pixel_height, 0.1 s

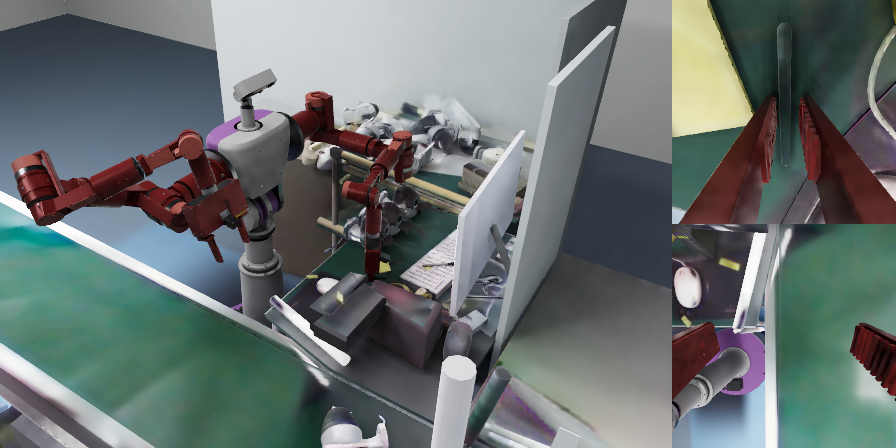R -267 931 1253, 27 95 -18, -56 1 -83, 92. L 110 1216 1487, 0 100 0, -5 0 -100, 14. Camera 1229, 0 56 83, 100 0 0

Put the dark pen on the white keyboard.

L371277011500500500499
